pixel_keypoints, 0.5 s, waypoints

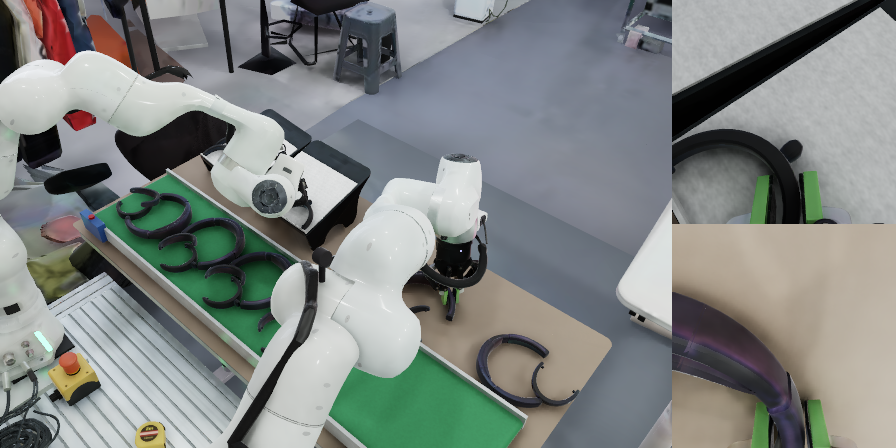R 259 165 1352, 3 87 50, 99 -9 9, 15. L -134 -83 1509, -1 -9 100, 94 -34 -2, 13. Camera 1051, 0 -74 -67

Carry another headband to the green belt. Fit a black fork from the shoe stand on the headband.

R614499457605570461614569459 L434417453445425458437427457
